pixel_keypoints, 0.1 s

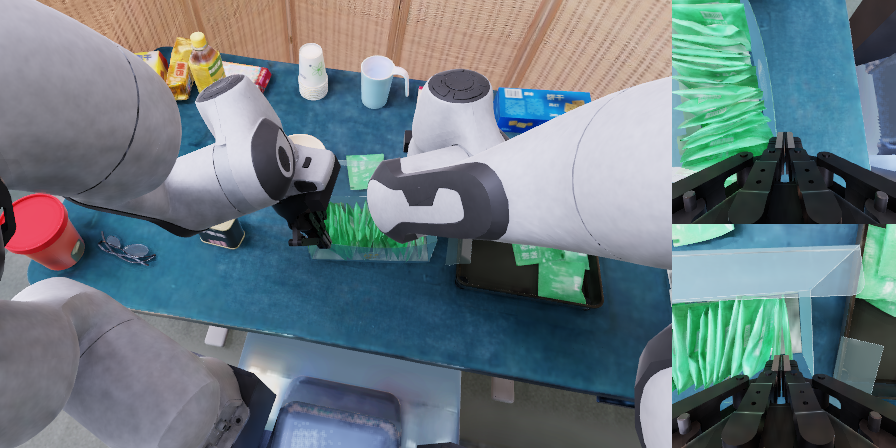R 154 -5 781, 4 47 88, 99 6 -8, 1. L -24 27 771, 37 61 70, -24 79 -56, 2. Camera 810, 0 -47 -88

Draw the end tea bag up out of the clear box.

R593443503579496502588498503 L458460510485530511487520507
